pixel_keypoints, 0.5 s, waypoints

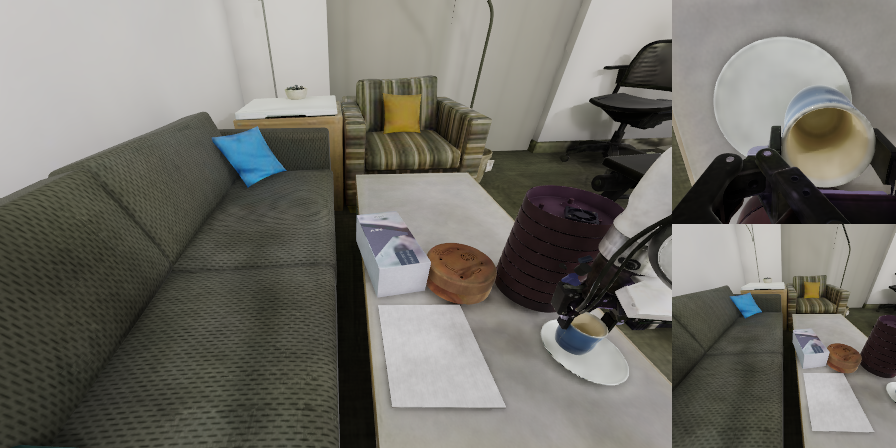R 466 191 506, 6 82 56, -98 -5 17, 64. Camera 547, -3 -83 -55

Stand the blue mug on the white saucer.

R797585495772653505747650489
